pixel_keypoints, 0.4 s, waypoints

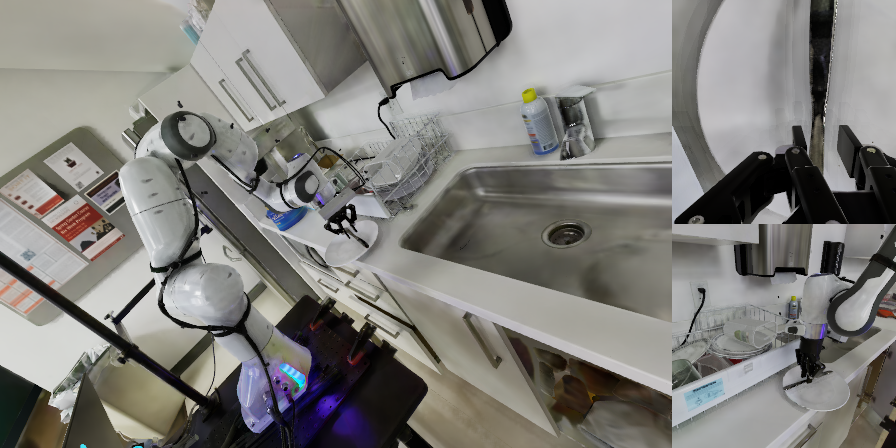R 56 31 1203, 54 72 43, -77 63 -10, 30. Camera 615, -55 -72 -43

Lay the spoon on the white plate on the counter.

R499462438524489447508510444
